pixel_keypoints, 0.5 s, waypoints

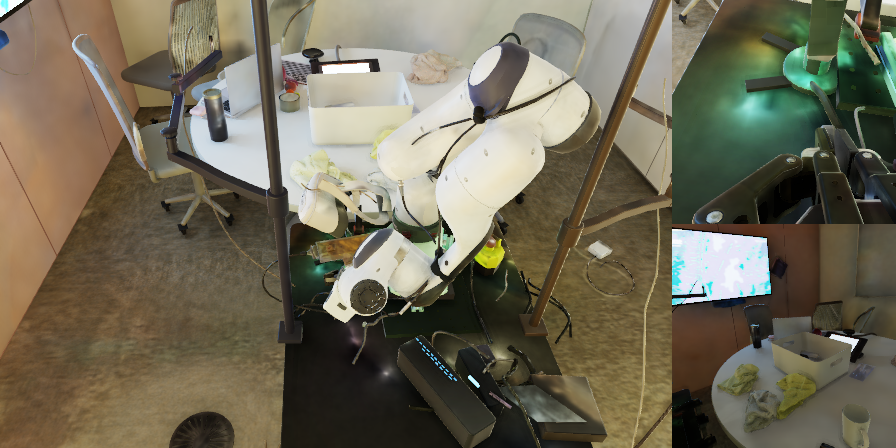R 27 120 1264, -10 -5 99, 98 -16 9, 10. Camera 955, 0 -76 -64

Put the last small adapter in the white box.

R523556354518550371527549368
